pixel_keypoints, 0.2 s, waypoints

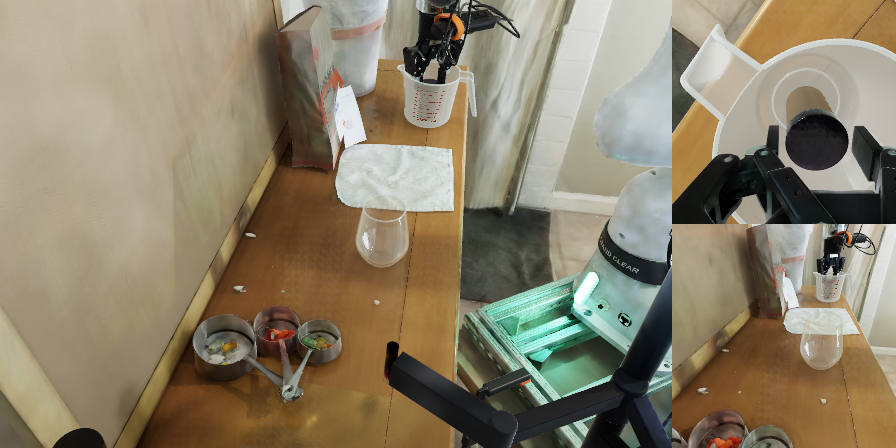R 211 -315 1295, 0 77 64, -89 29 -35, 57. Camera 680, 0 -77 -64

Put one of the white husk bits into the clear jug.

R599212498606284498581294499
